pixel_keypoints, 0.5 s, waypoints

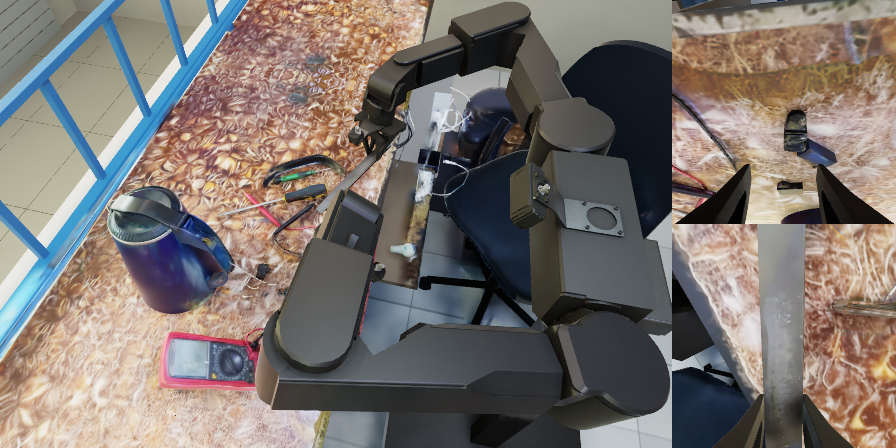R 89 -165 1078, -10 71 70, -77 -50 39, 24. L -34 92 888, -23 50 84, -34 76 -55, 43. Camera 833, -1 -59 -81

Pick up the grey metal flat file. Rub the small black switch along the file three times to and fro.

R548327500542398504535392495 L497538502476605497487561502
